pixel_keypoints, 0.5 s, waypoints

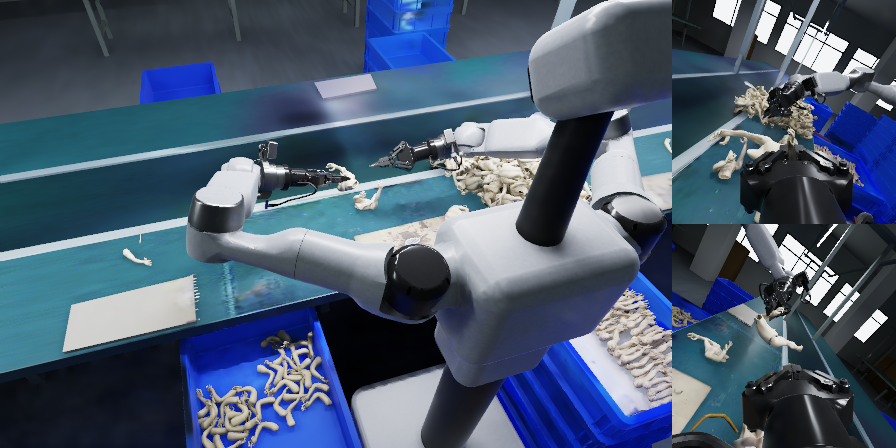R 108 -174 1273, -97 25 4, -25 -96 13, 0. L 31 -127 1191, 92 -3 40, 39 25 -89, 8. Camera 981, 0 -71 -71

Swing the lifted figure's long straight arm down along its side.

R570396505533417504530407504 L474427501516429499513428494
